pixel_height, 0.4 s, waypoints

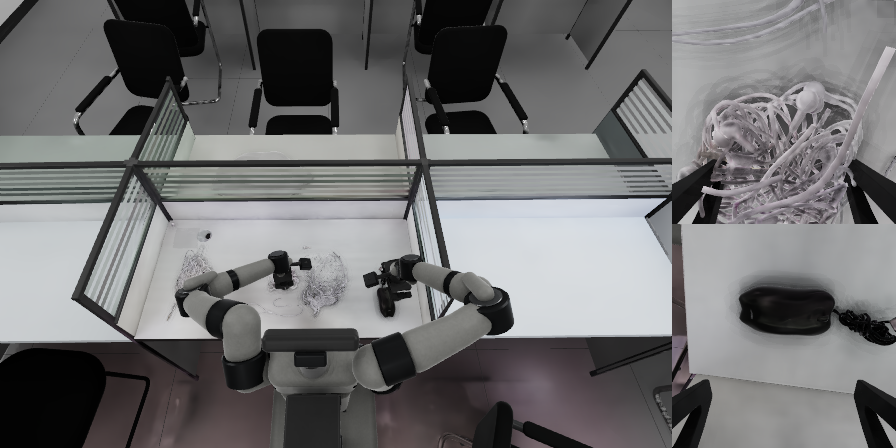R 203 1150 508, -1 100 0, -18 0 98, 89. L -190 1286 599, -1 100 -1, 22 0 -98, 74. Camera 1302, 1 83 55, 100 -1 0

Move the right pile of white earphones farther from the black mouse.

R393287152500500500501 L285278016500500500491
